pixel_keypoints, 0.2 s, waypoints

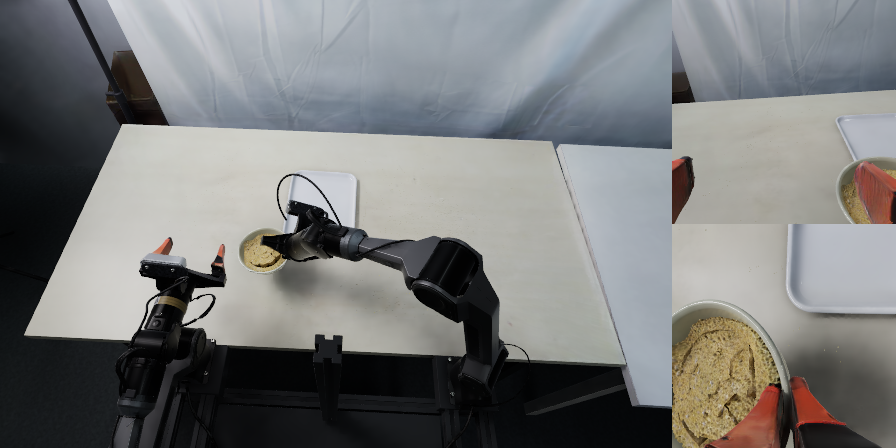R -111 63 945, -38 18 91, 92 20 34, 6. L -294 50 831, 8 -74 67, 99 13 3, 100. Camera 931, 1 -53 -85

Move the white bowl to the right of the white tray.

R486516514466526514473529511
